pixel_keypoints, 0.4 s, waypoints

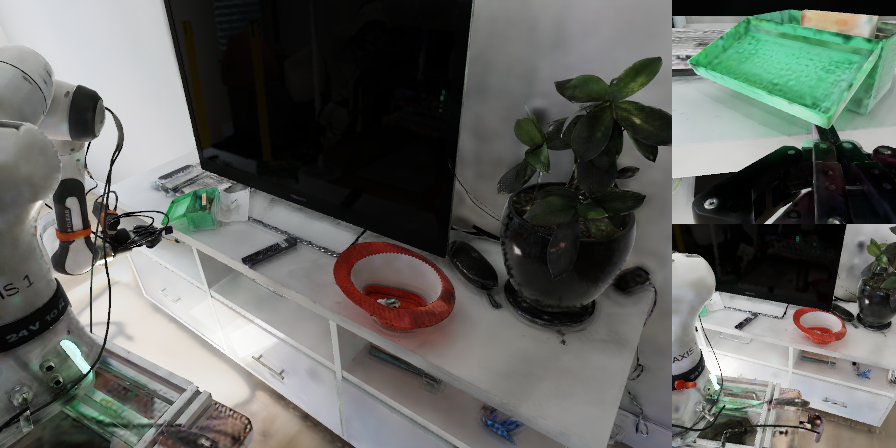R -499 18 1297, 75 -23 62, 66 35 -66, 0. Camera 685, -8 -84 -54

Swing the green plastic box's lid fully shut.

R285503490326489490328491495
